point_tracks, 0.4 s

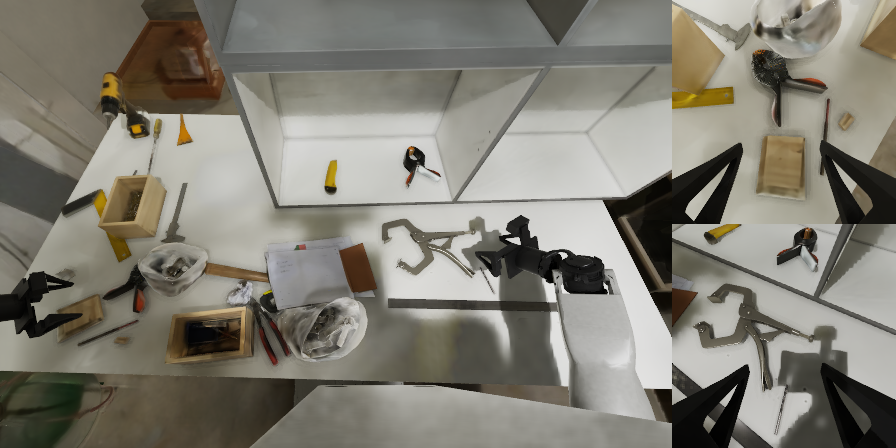R 418 62 739, -35 -20 92, 87 -44 23, 85. L -664 191 690, 42 11 90, 53 77 -34, 90. Base. Head 0 62. Camera 797, 0 -47 -88
0: (536.9, 261.9, 0.630)
1: (476.8, 256.3, 0.727)
2: (505.7, 238.3, 0.752)
10: (-1.5, 308.3, 0.582)
11: (76.0, 319.8, 0.671)
12: (67.1, 281.9, 0.709)
base: (0.000, 0.000, 0.000)
head: (0.000, 1.084)

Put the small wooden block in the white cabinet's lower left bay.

0: (536.5, 262.0, 0.630)
1: (476.3, 256.6, 0.727)
2: (505.4, 238.4, 0.752)
10: (-1.5, 314.5, 0.599)
11: (73.8, 325.6, 0.688)
12: (65.7, 287.8, 0.726)
